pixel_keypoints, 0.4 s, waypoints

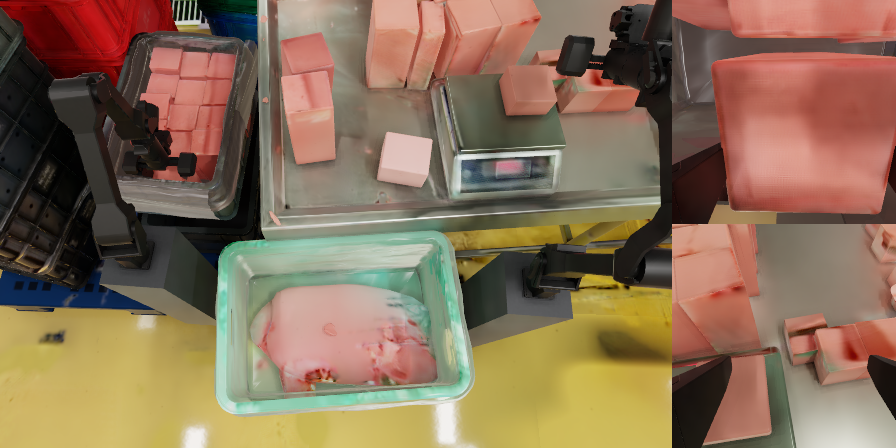R 475 -308 809, 6 -49 87, 100 9 -2, 86. L -472 -136 1265, -1 37 93, 100 3 0, 83. Camera 916, 1 -34 -94

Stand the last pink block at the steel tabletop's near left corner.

R795265500732243500790250500 L292341360324384374300383374
